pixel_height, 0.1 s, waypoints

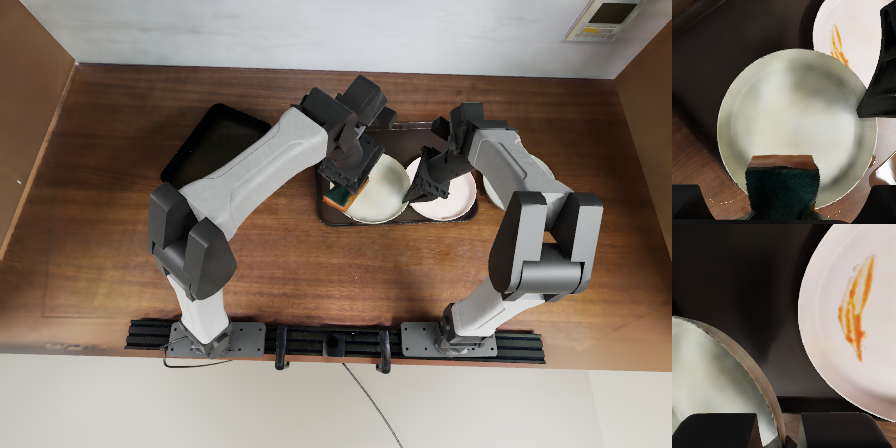R 166 715 327, -43 89 12, 85 45 -26, 3. L 25 641 321, 26 95 20, 81 -10 -58, 39. Camera 808, 1 94 35, 100 -1 0

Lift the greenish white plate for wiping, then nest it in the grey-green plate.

R407200093500500499497 L338195174502485503496
